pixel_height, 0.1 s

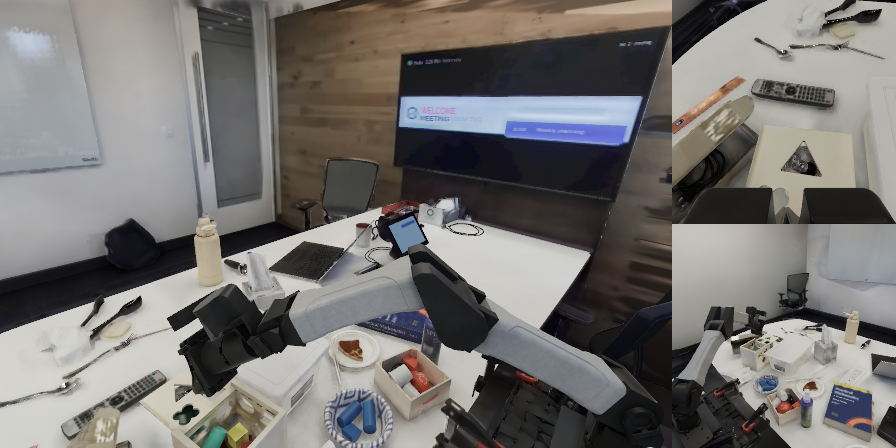R -236 492 458, -76 59 27, 39 7 92, 0. Camera 669, 1 34 94, 100 -3 0

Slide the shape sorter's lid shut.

R203402147500501495500
